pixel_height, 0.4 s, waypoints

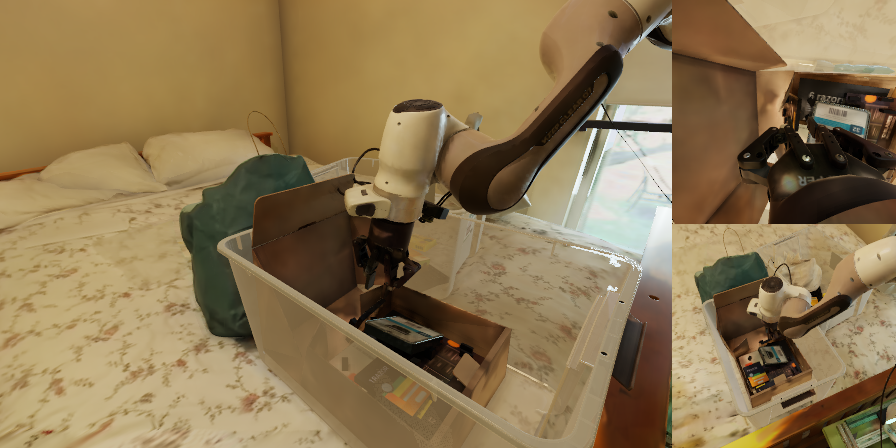R 79 383 528, -12 99 10, 76 15 -64, 33. Camera 441, 0 42 91, 100 1 0

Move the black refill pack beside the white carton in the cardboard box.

R375304017514501514499
